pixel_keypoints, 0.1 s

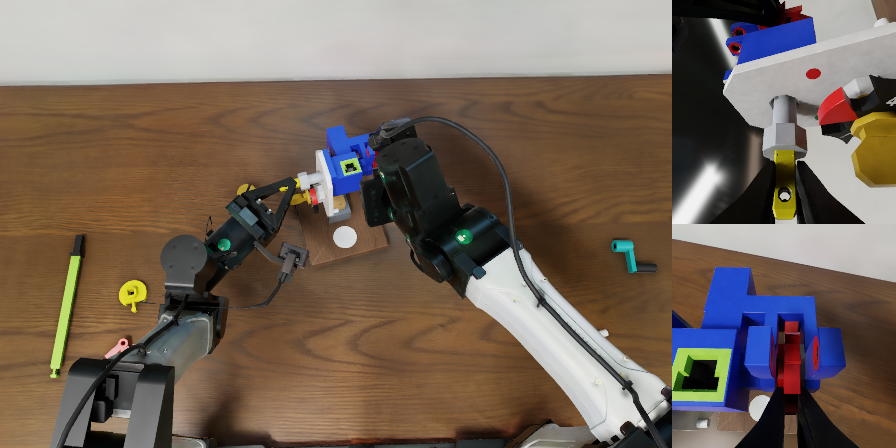R 66 -73 754, -24 -43 87, 96 -25 14, 7. L -69 -55 757, 69 -70 18, -8 17 98, 11. Camera 932, 0 -38 -93

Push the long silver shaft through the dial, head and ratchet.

R575470496540428500554424499 L398531499457448492457444506
